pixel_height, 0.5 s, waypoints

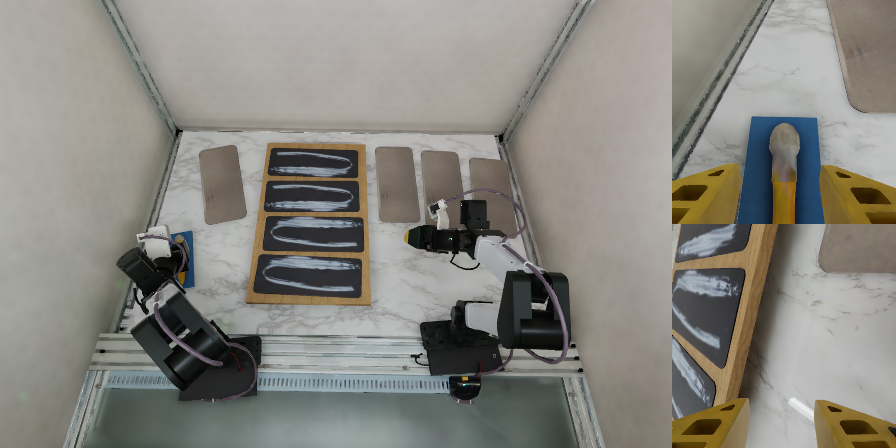R 215 897 462, -73 60 34, 68 69 24, 33. L -435 894 438, -21 48 85, 97 1 23, 40. Camera 979, 1 87 49, 100 -1 0

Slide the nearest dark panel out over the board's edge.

R392270089450468556499 L208241102468509479499
